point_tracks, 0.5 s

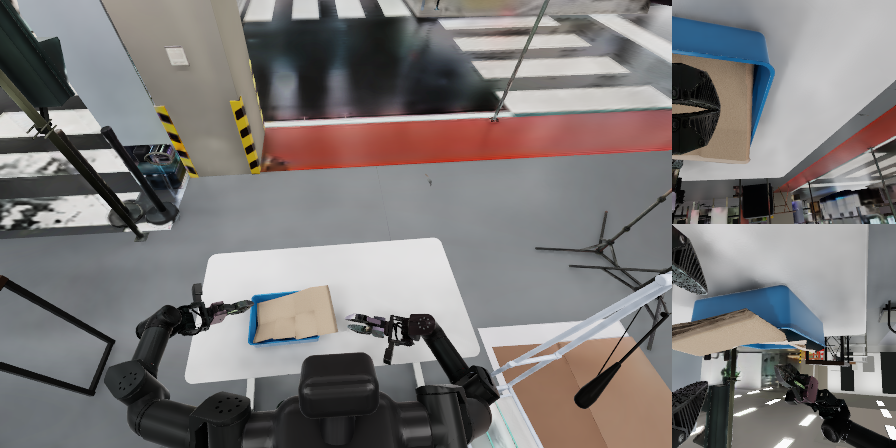R 33 393 1216, -96 -8 26, -15 -64 -76, 83. L -345 329 1229, 74 -4 67, 51 -61 -60, 0. Camera 1298, -1 -62 -78
0: (373.9, 326.2, 1.186)
1: (345.9, 326.2, 1.255)
2: (342.5, 316.2, 1.178)
10: (222.1, 311.8, 1.149)
11: (252.2, 303.7, 1.223)
12: (250.5, 305.9, 1.236)

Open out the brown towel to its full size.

0: (368.4, 322.3, 1.227)
1: (339.8, 326.2, 1.268)
2: (338.2, 319.4, 1.206)
10: (214.8, 309.9, 1.110)
11: (246.9, 302.5, 1.181)
12: (244.9, 303.0, 1.196)
